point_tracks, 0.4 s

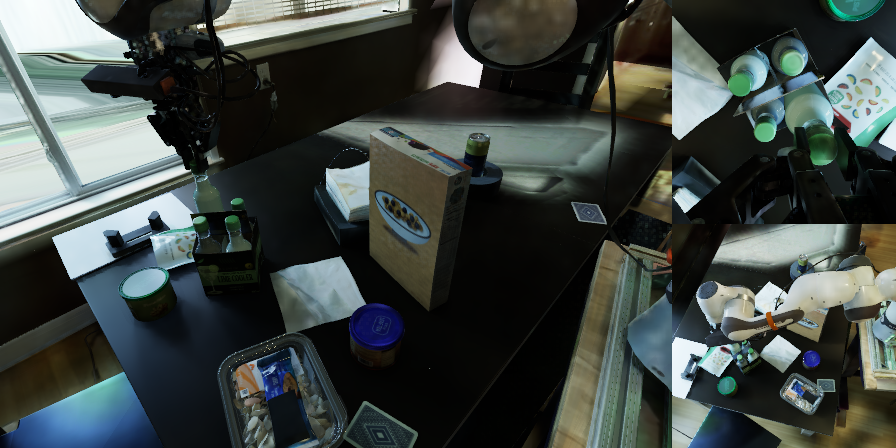R -248 -108 655, 4 81 59, -92 -19 33, 25. Camera 545, -4 -81 -59
0: (175.9, 94.5, 0.584)
1: (206.5, 165.0, 0.647)
2: (186.0, 161.5, 0.662)

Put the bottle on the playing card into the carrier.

0: (180.5, 109.4, 0.600)
1: (203.7, 175.7, 0.668)
2: (194.4, 174.2, 0.674)
